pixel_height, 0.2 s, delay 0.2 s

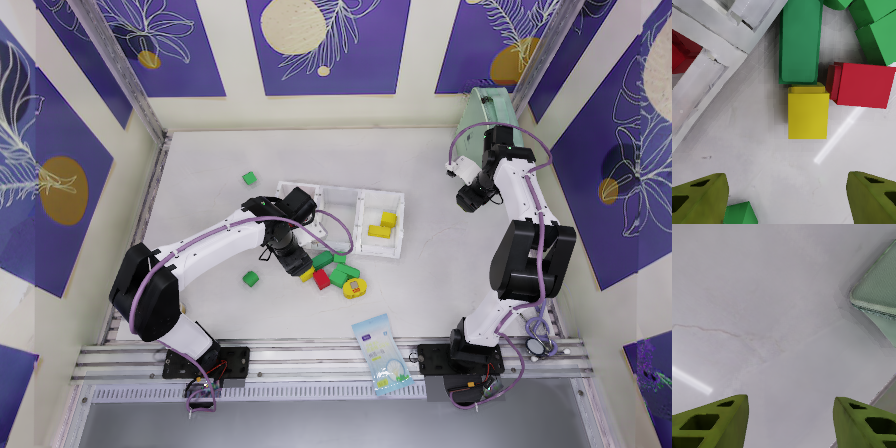R 353 810 550, 4 96 29, 74 -23 64, 40. L -112 842 394, 12 99 12, 57 3 -82, 57. Camera 946, -1 86 50, 100 1 0

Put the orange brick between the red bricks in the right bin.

R472198135500500500500 L296263094496501499499
